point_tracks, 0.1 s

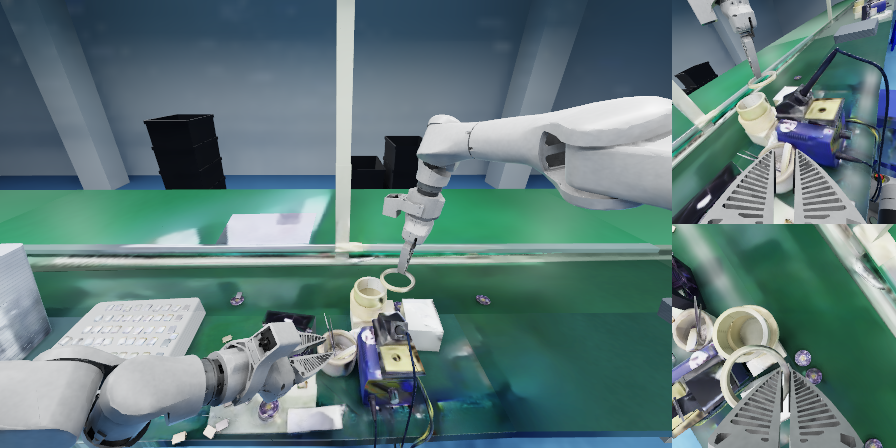R 190 125 771, -12 85 52, 53 -39 75, 8. L -26 260 564, 61 18 77, 51 66 -56, 24. Base. Camera 652, 0 -89 -46
0: (413.9, 232.9, 0.708)
1: (400.9, 270.5, 0.760)
2: (404.4, 265.4, 0.781)
10: (278.9, 360.8, 0.471)
11: (328.5, 358.8, 0.552)
12: (318.3, 339.5, 0.576)
base: (0.000, 0.000, 0.000)

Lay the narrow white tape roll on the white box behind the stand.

0: (420.4, 232.9, 0.709)
1: (407.1, 270.1, 0.762)
2: (410.0, 265.7, 0.781)
10: (278.9, 360.7, 0.471)
11: (328.7, 359.0, 0.551)
12: (318.2, 339.1, 0.576)
